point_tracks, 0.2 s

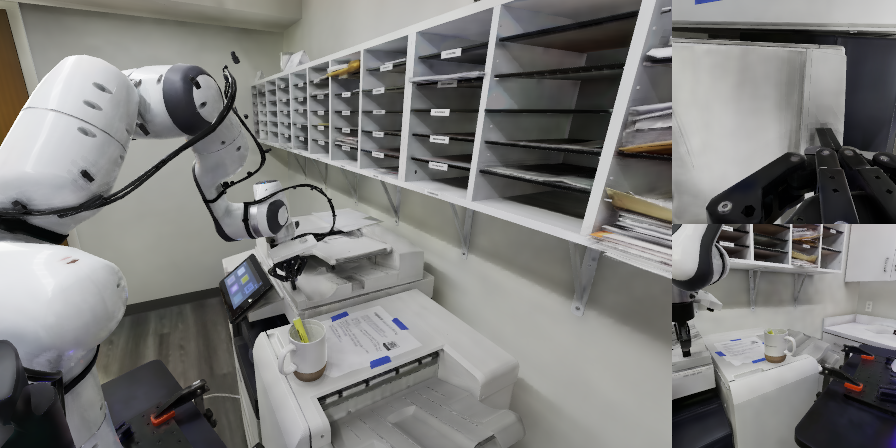R -136 196 1046, 18 91 37, -87 32 -37, 1. Camera 592, 0 -95 -32
0: (284.5, 252.5, 1.002)
1: (296.4, 284.5, 1.050)
2: (290.2, 287.1, 1.042)

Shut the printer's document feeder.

0: (286.4, 256.1, 1.018)
1: (297.5, 287.0, 1.069)
2: (291.5, 289.5, 1.062)
